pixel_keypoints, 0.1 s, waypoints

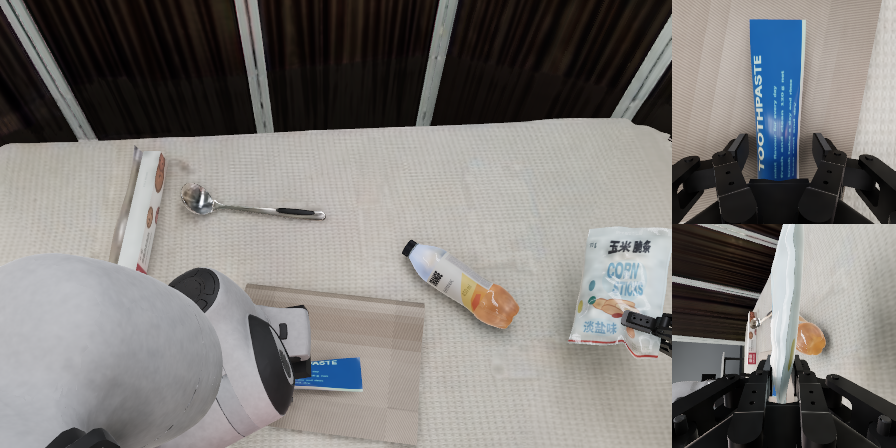R 417 139 765, -80 -25 55, 38 50 78, 16. L -81 236 853, 22 50 84, 7 85 -52, 58. Camera 878, 0 -51 -86

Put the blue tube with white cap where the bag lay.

R882699499800644502799656497 L422689497449741511449707485
